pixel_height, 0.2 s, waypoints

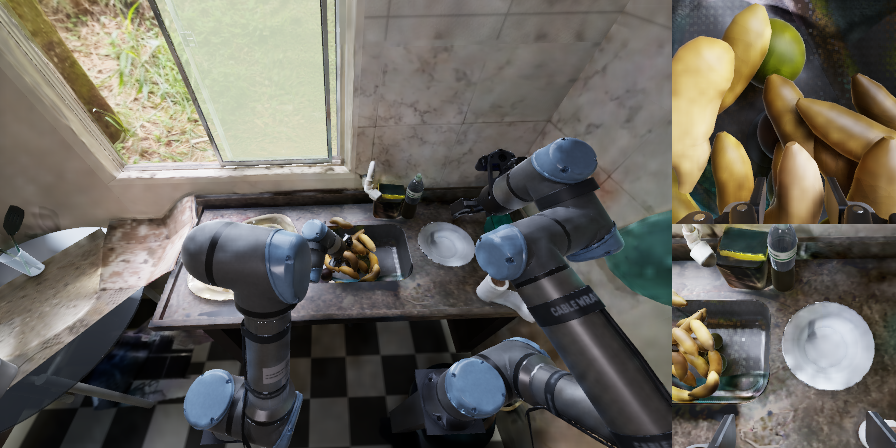R 357 542 484, -3 90 43, 100 0 5, 88. L 40 933 608, 38 89 27, 50 -44 75, 43. Camera 1060, -1 77 64, 100 1 0

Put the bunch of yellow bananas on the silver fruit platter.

L349256115500500500496
